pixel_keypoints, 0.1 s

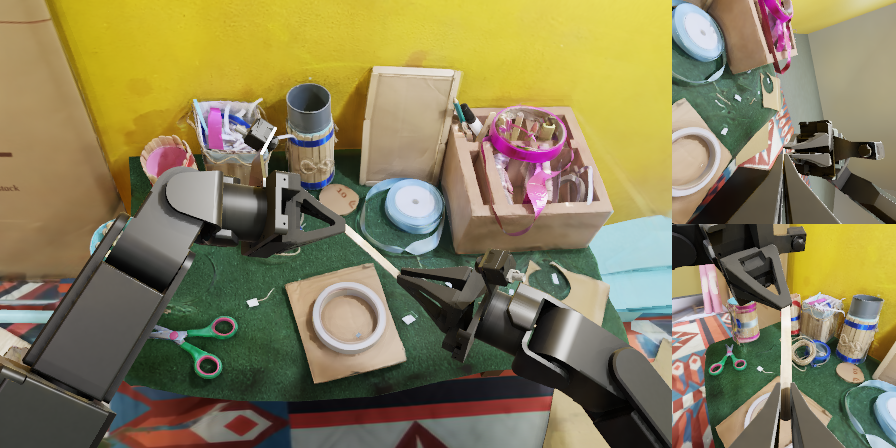R 82 62 650, -86 -37 34, 51 -71 49, 7. L -1 1 638, 89 12 44, 46 -26 -85, 1. Camera 738, 6 -54 -84

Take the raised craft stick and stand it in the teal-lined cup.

R675651500568594502577571498 L394481500502498503496504497
